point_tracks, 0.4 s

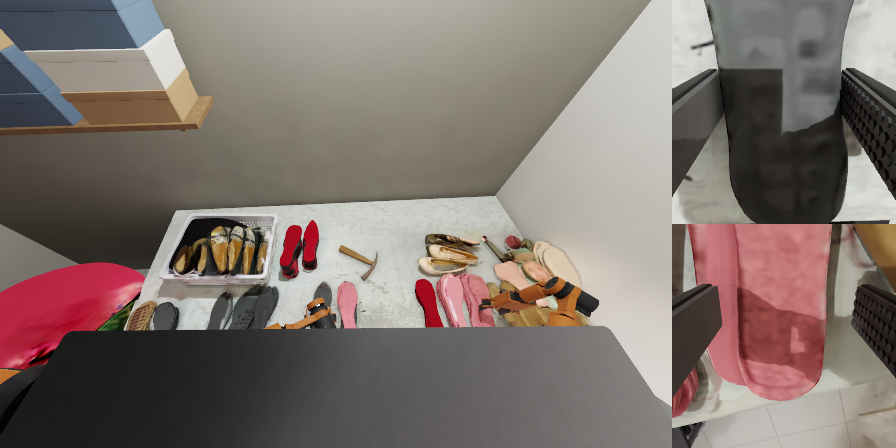R 621 347 922, 0 54 84, 98 17 -11, 65. L -61 396 933, -1 51 86, 100 -2 3, 57. Base. Camera 1016, 0 -60 -80
0: (508.9, 302.7, 0.821)
1: (478.9, 307.8, 0.927)
2: (501.2, 312.3, 0.917)
10: (319.6, 316.2, 0.830)
11: (330.6, 320.7, 0.934)
12: (311.7, 321.4, 0.932)
base: (0.000, 0.000, 0.000)

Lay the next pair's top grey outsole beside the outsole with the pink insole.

0: (507.4, 303.7, 0.825)
1: (477.5, 308.5, 0.932)
2: (500.2, 313.2, 0.922)
10: (320.7, 316.2, 0.833)
11: (330.8, 320.7, 0.937)
12: (313.5, 321.4, 0.935)
